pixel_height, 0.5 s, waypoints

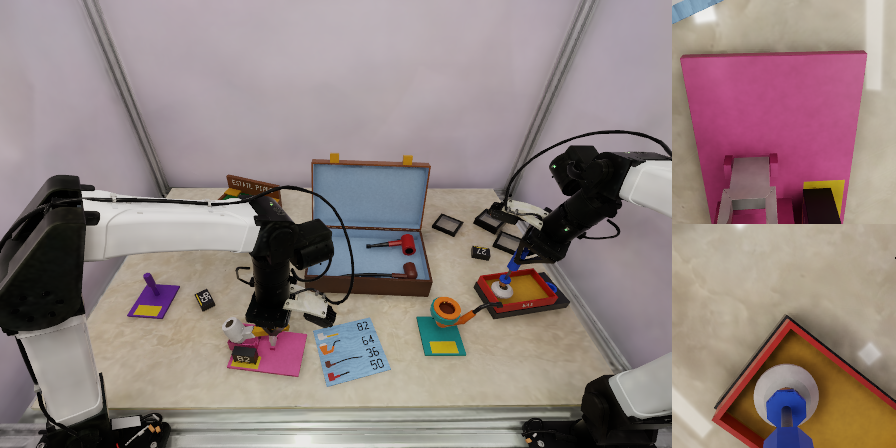R 382 477 467, -22 95 24, 63 -5 77, 21. L -110 545 344, -8 100 -4, -12 -5 -99, 13. Camera 638, 1 65 76, 100 -1 0

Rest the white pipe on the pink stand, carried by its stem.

R522256160500500500479 L279321093505500495487
